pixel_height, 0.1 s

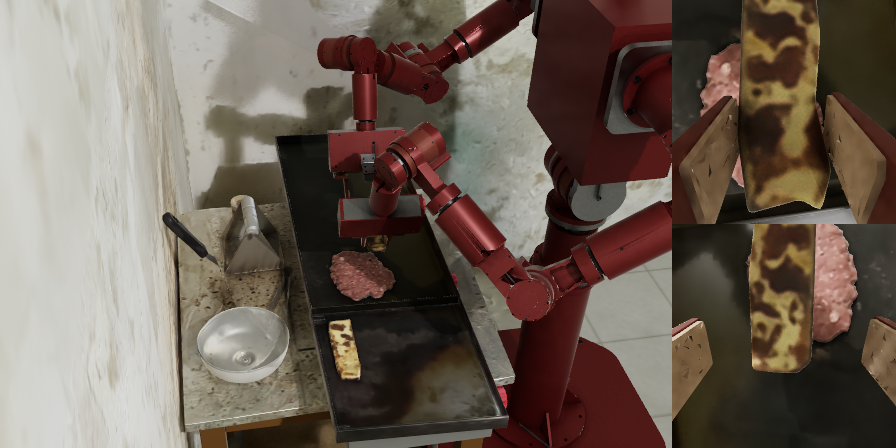R 62 951 1286, 4 91 -41, -100 0 -9, 70. L 72 966 1197, -4 87 49, 100 0 9, 36. Camera 1143, 0 61 79, 100 0 0

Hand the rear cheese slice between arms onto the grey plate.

R368202195500500500499 L375238178500500500495
